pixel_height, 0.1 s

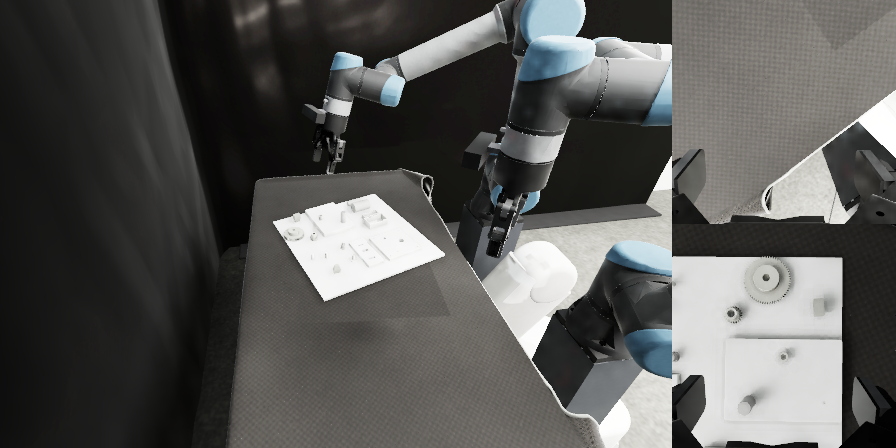R -42 489 995, -25 96 -13, -46 0 89, 85. L 274 384 503, 0 100 0, 54 0 84, 85. Camera 696, 0 57 82, 100 1 0

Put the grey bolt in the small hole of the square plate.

R323166204500500499500 L501238311
